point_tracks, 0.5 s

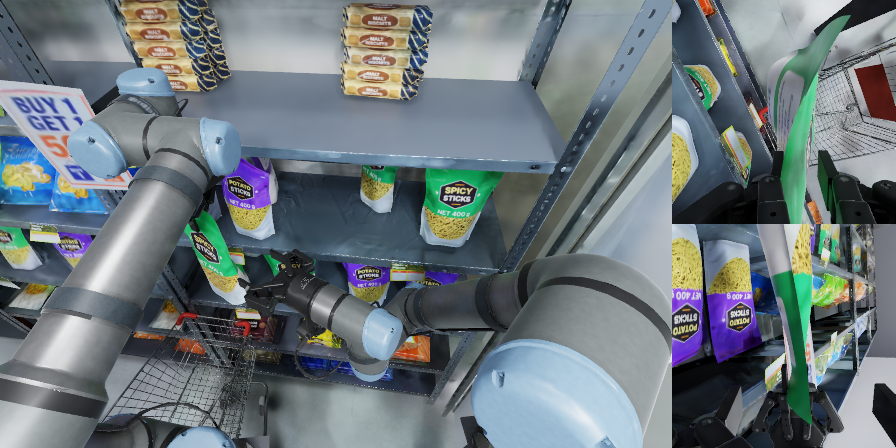R -169 89 709, -82 -32 47, -56 55 -61, 88. L -302 -3 751, 1 71 70, -51 60 -61, 25. Camera 801, -3 -69 -73
0: (299.7, 290.2, 0.652)
1: (272.8, 251.0, 0.741)
2: (236.2, 283.6, 0.676)
10: (182.1, 178.7, 0.667)
11: (191.8, 228.7, 0.737)
12: (207.2, 216.4, 0.765)

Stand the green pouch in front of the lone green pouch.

0: (288.5, 284.9, 0.665)
1: (263.4, 247.0, 0.754)
2: (226.6, 278.6, 0.689)
10: (183.6, 174.0, 0.663)
11: (197.7, 221.6, 0.740)
12: (204.5, 216.2, 0.752)
